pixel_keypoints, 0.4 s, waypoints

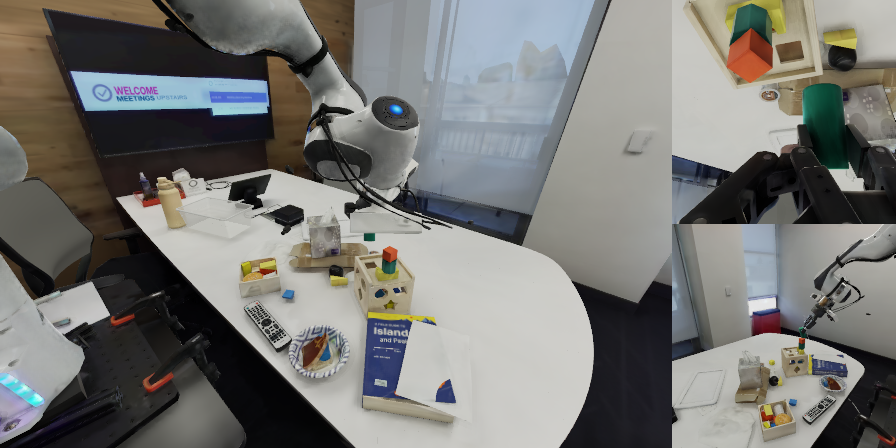R 88 3 664, 1 47 88, -100 -1 2, 30. Camera 591, -1 -90 -43

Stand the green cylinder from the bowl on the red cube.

R567479459559497484552497483
